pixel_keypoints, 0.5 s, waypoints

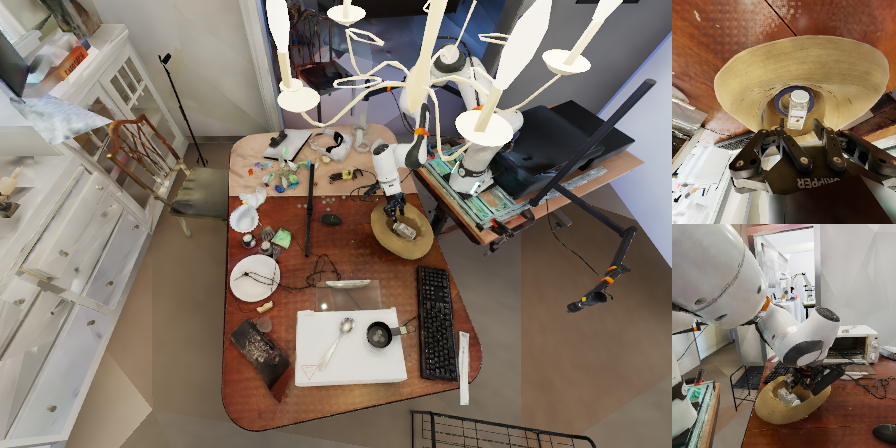R 291 -31 1298, 32 79 52, 66 -58 47, 54. Camera 1195, 0 -55 -84

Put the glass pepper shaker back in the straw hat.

R557410455556455451569437464
